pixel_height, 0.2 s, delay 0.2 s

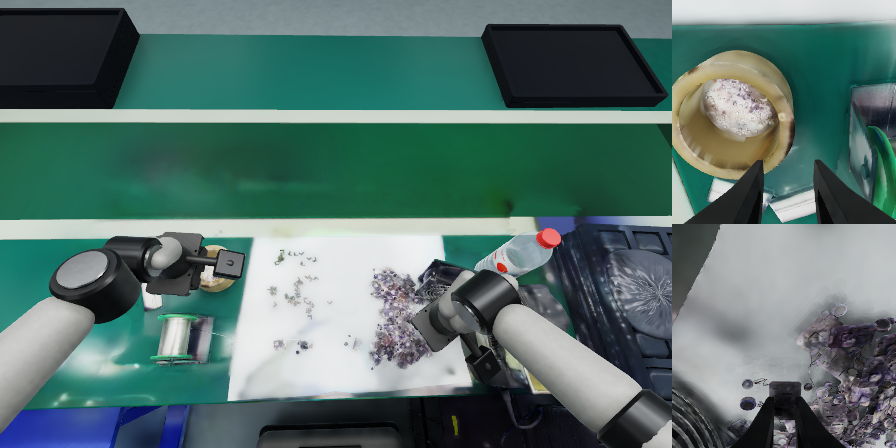R 199 630 79, 0 100 0, -82 0 -57, 11. L -247 565 155, 0 100 0, -5 0 -100, 26. Camera 666, 2 90 43, 100 -2 0

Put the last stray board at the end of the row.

R422326046499500500496 L197277101500500500499
